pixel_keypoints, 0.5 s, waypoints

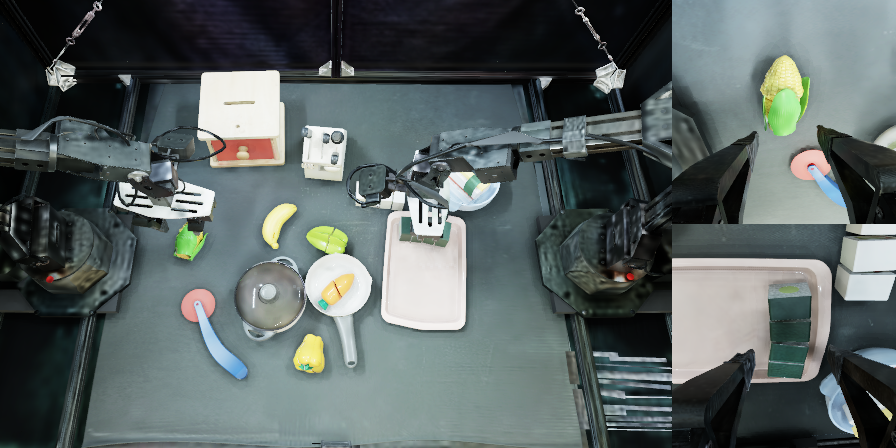R 155 -10 902, 1 40 92, 9 -91 40, 55. L -268 8 880, -1 39 92, 99 10 -4, 47. Camera 900, 1 -40 -92

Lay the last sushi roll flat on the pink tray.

R589396541545465523549407525 L324461500363510500328504500
